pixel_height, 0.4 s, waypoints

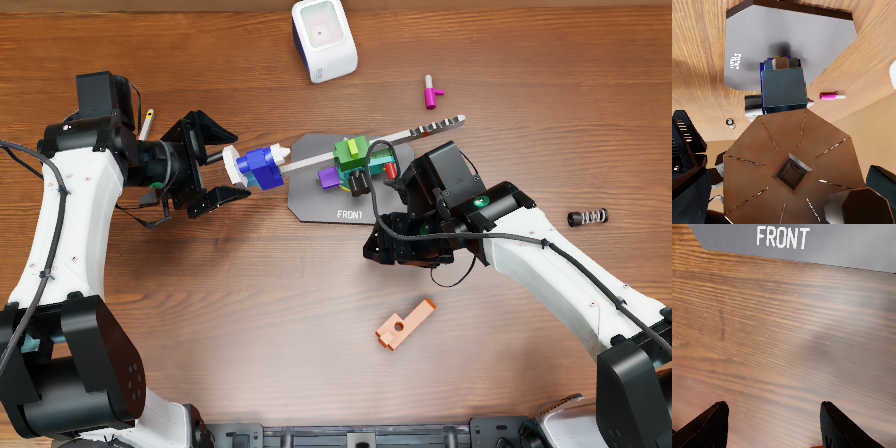R 70 809 222, -52 86 1, 85 51 7, 46. L -140 723 322, 72 65 26, -25 -10 96, 78. Camera 896, 0 95 31, 100 0 0

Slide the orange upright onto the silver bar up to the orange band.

R402276080470542481501 L235166173500500500499
